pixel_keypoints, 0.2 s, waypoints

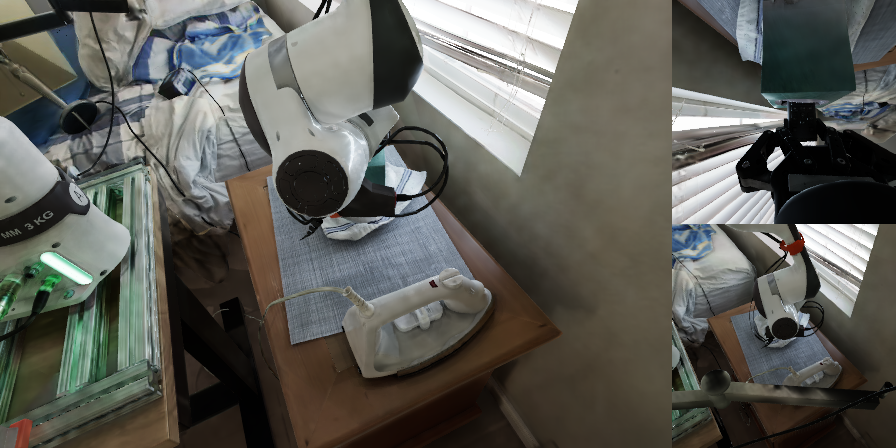R 30 -170 630, 14 -39 91, -99 3 17, 51. Camera 542, -14 -66 -74

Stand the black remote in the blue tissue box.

R508379502527362507506364498
